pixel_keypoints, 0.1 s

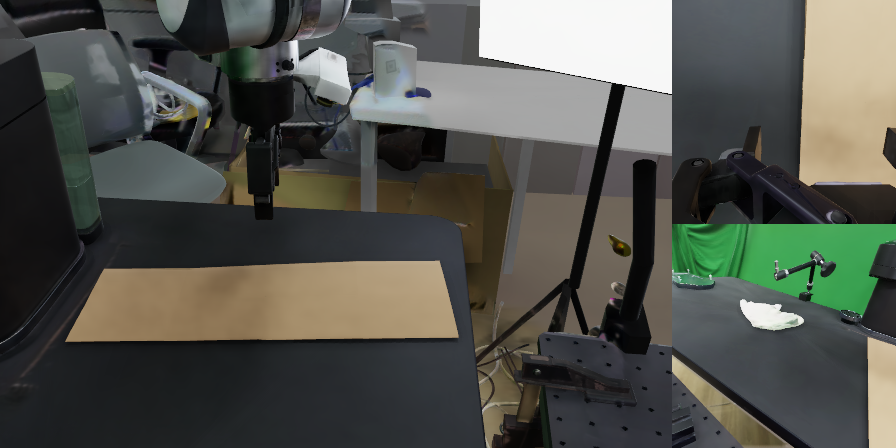R -85 -28 805, 0 87 49, 1 49 -87, 84. Camera 476, 0 -87 -49

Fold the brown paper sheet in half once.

R429328497437439495431493500
